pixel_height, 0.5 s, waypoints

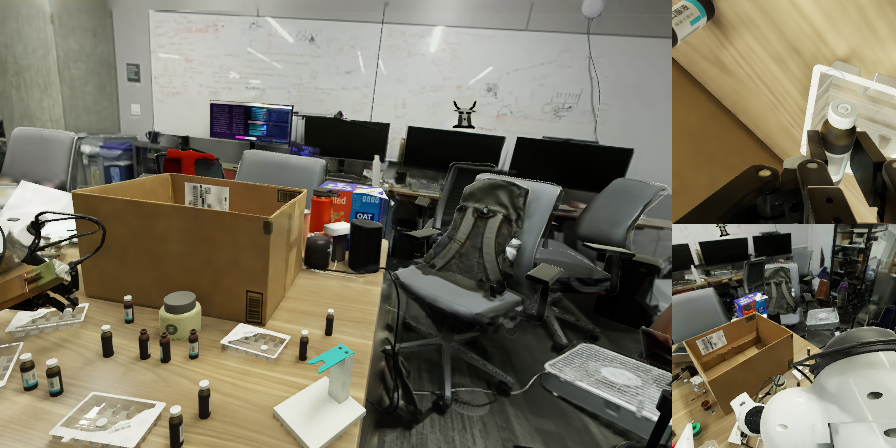R -530 399 627, 13 82 56, -78 43 -45, 17. Camera 449, 2 27 96, 100 -9 0

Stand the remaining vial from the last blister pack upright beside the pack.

R063294089467481462483
